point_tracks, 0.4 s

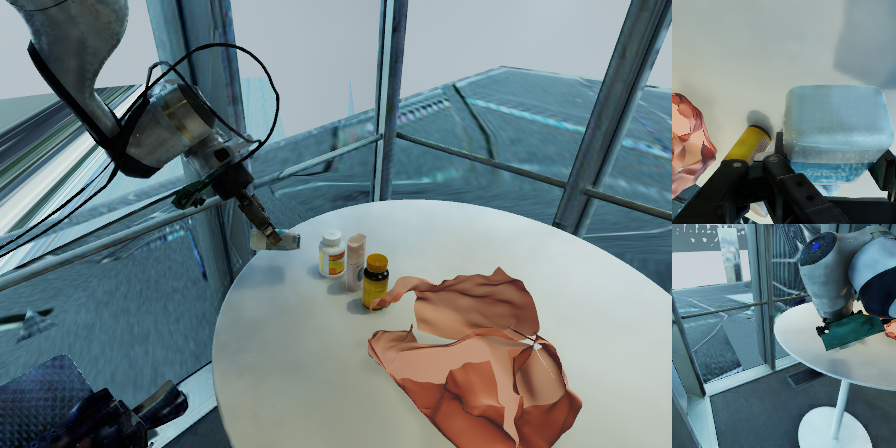R -123 27 796, 57 79 20, -19 -11 98, 59. Camera 544, 0 -85 -53
0: (238.0, 189.1, 0.772)
1: (276.0, 240.4, 0.758)
2: (274.4, 234.8, 0.835)

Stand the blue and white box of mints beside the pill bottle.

0: (244.1, 181.0, 0.829)
1: (280.5, 225.4, 0.818)
2: (275.7, 229.3, 0.852)
